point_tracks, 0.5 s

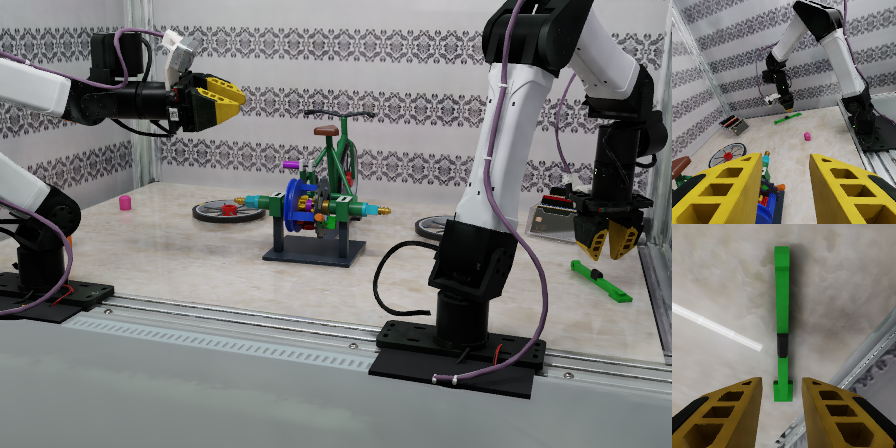R 406 44 1146, -1 96 29, 98 -5 19, 26. L -149 -177 1117, 99 5 -12, -13 49 -86, 30. Camera 398, 1 -96 -27
0: (613.7, 175.3, 1.111)
1: (590.9, 253.7, 1.141)
2: (618.6, 251.9, 1.150)
10: (156.4, 101.4, 1.132)
11: (230.8, 109.8, 1.096)
12: (238.9, 97.8, 1.139)

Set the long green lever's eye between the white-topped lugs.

0: (615.7, 193.8, 1.110)
1: (593.3, 271.7, 1.142)
2: (620.9, 269.5, 1.150)
10: (156.3, 100.7, 1.131)
11: (230.3, 108.8, 1.094)
12: (238.7, 96.3, 1.137)
